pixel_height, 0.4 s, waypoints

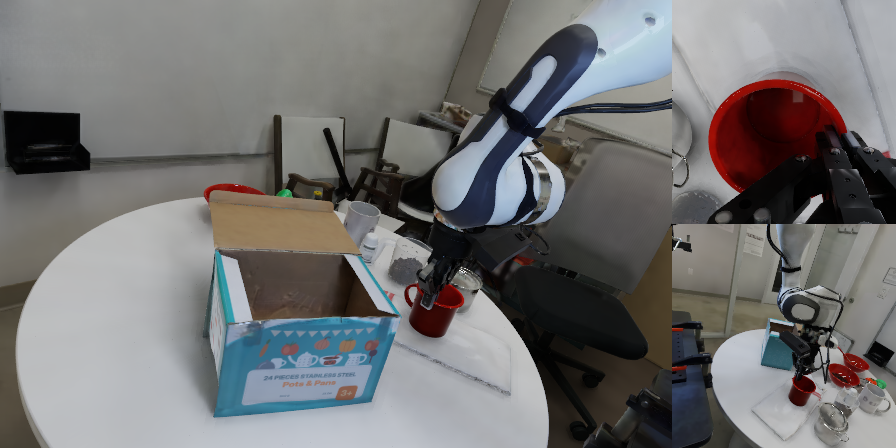R 279 414 648, 6 100 3, -70 6 -71, 5. Camera 499, 11 42 90, 97 -25 0

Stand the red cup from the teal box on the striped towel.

R427302082501500502497
